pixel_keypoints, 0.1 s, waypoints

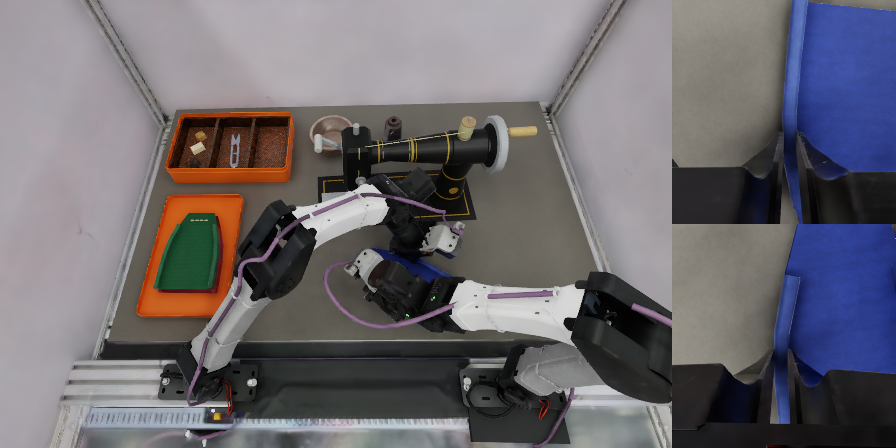R 115 165 860, -30 0 95, 63 -75 20, 11. L 186 78 905, 57 62 54, -45 79 -43, 10. Camera 858, -4 -49 -87

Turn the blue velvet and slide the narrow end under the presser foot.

R532621506518599513526593507 L538497499554561494560553486
